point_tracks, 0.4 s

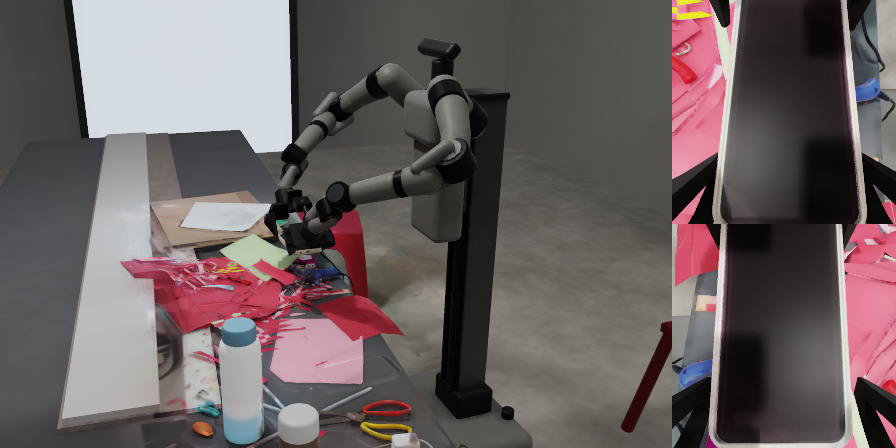R -121 32 1954, 21 93 -31, -95 11 -31, 89. L -83 68 1856, -21 52 83, 94 -13 32, 81. Camera 841, 0 -94 -34
0: (285.3, 196.4, 1.992)
1: (311.6, 233.3, 1.971)
2: (274.2, 237.6, 1.938)
10: (312.9, 226.2, 1.756)
11: (322.8, 246.6, 1.872)
12: (286.6, 252.0, 1.840)

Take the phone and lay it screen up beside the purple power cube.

0: (285.8, 196.5, 1.991)
1: (305.4, 234.2, 1.965)
2: (281.6, 237.0, 1.944)
10: (312.9, 226.3, 1.756)
11: (315.5, 247.7, 1.866)
12: (293.9, 251.0, 1.846)
